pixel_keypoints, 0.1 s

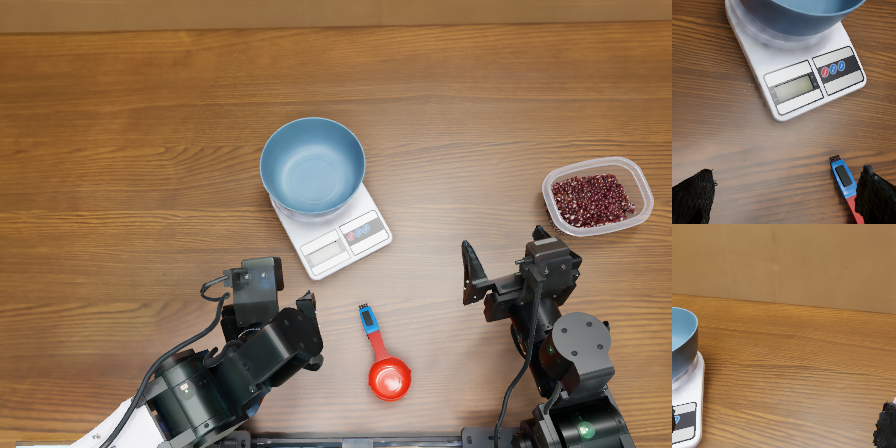R 217 25 734, -21 -83 52, 98 -21 5, 89. L -68 107 749, 19 -36 91, 96 -12 -25, 66. Camera 904, -2 -34 -94

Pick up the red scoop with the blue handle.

R706652486629534483711509483 L454683500503619512449636506
